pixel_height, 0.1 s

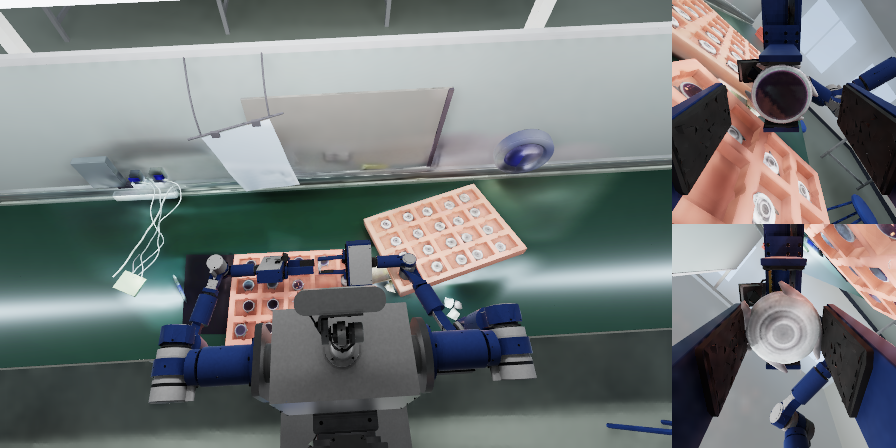R -70 1143 540, -100 0 -6, 4 70 -71, 41. L -110 1141 536, 100 0 5, 4 -71 -70, 63. Camera 1285, -2 85 53, 100 2 0

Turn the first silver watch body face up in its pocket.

R322266142500500500487 L313266142500500500499
